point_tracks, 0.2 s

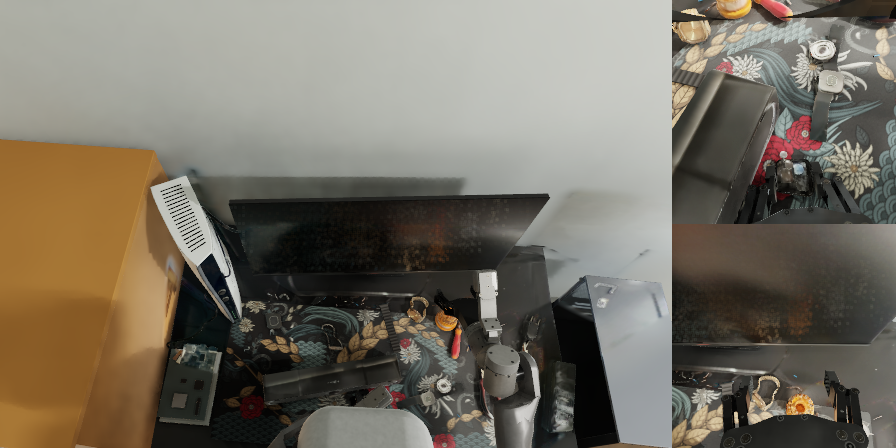R 273 154 1162, -11 -45 89, 99 -7 8, 72. L 101 433 1242, 59 -5 80, 56 74 -37, 36. Camera 1325, 2 -45 -89
0: (474.8, 325.1, 1.056)
1: (436.6, 293.6, 1.159)
2: (476.4, 290.1, 1.166)
10: (349.6, 421.0, 1.145)
11: (384.8, 413.3, 1.232)
12: (371.2, 393.4, 1.252)

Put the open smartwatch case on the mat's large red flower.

10: (349.5, 420.8, 1.147)
11: (382.9, 410.6, 1.236)
12: (372.5, 395.5, 1.252)
